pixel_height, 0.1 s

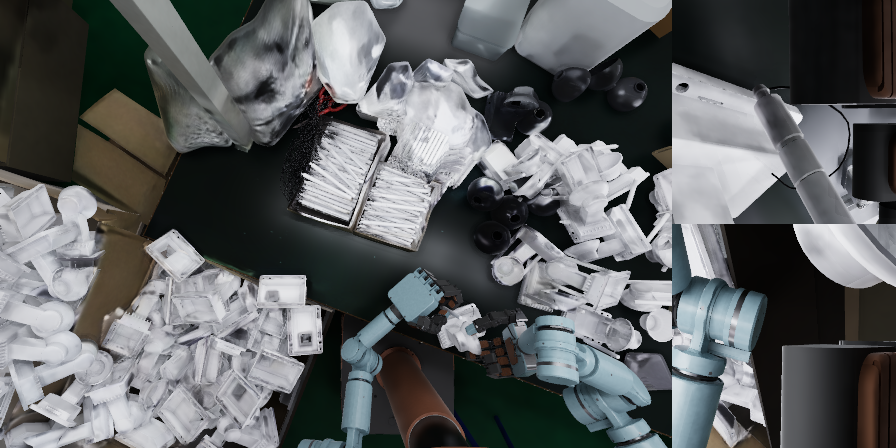R 340 937 -231, -97 23 0, -14 -62 77, 77, tips -71 -62 115, -98 -158 118, -68 -159 116, -14 -81 61, 5 -92 53. L 300 960 -155, 64 60 -48, 53 11 84, 6, tips -70 88 93, -69 108 104, -42 103 94, -12 82 61, 8 92 54. Camera 1082, 0 100 7, 100 0 0

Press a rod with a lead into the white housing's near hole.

R470341145500500500498t500500500m500499500r500500500 L451313105498501500499t499500500i500500500m500500500r500500500l500500500
